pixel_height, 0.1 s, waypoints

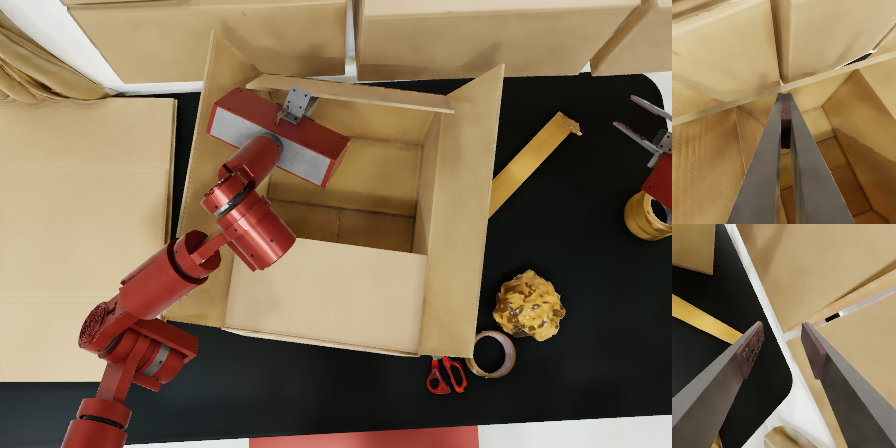R 472 980 378, -46 53 71, 38 -60 70, 39. L -36 875 353, 27 74 62, 90 3 -43, 0. Camera 1221, 0 98 20, 100 0 0

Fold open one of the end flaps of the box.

R631114241500500500501 L311086360504499497500
